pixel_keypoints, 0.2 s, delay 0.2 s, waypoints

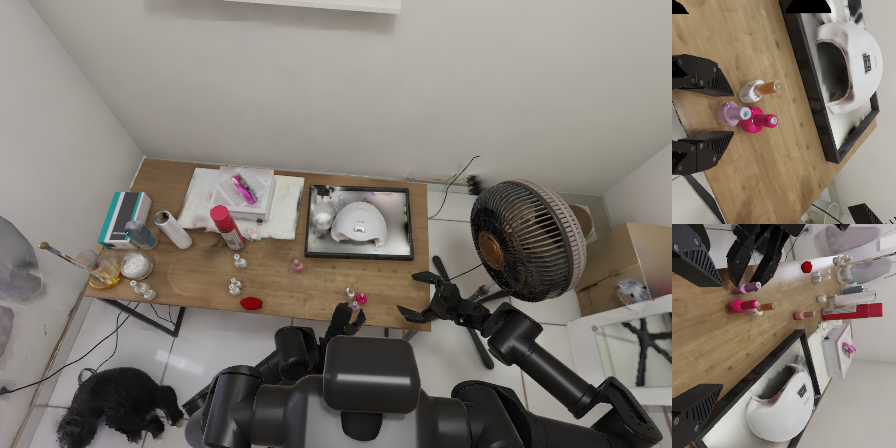R 209 214 1097, -74 -12 67, 49 -77 40, 108. L 56 289 1147, 29 -23 93, 90 40 -18, 44. Camera 1183, 2 -46 -89

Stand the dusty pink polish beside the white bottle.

R599614500556625500573575500 L499658480520638481500622483
